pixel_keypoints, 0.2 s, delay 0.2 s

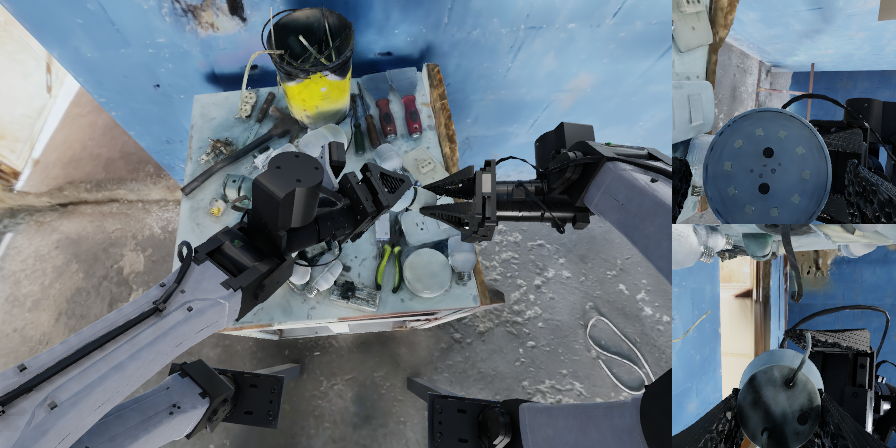R 141 -36 468, -93 -4 36, -19 91 -38, 35. L 81 -42 460, 82 -30 49, 35 -42 -84, 77. Camera 613, -5 -38 -92

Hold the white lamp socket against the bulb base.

R681466500592457486591474514 L484471508573430505543499486
